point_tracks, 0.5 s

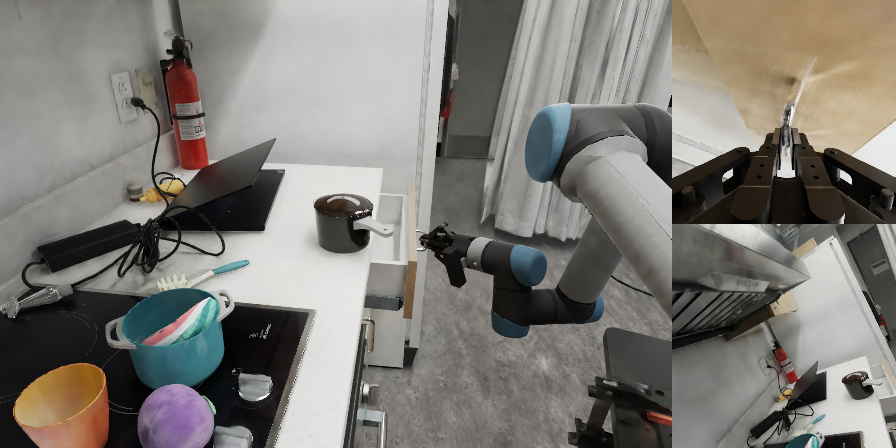R 234 44 1088, -55 -14 82, -33 -87 -37, 8. Camera 614, 0 -89 -45
0: (464.7, 250.4, 0.989)
1: (428.7, 246.0, 1.093)
2: (426.0, 236.7, 1.083)

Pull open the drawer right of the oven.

0: (482.6, 251.2, 0.983)
1: (444.3, 245.2, 1.086)
2: (442.4, 238.5, 1.078)
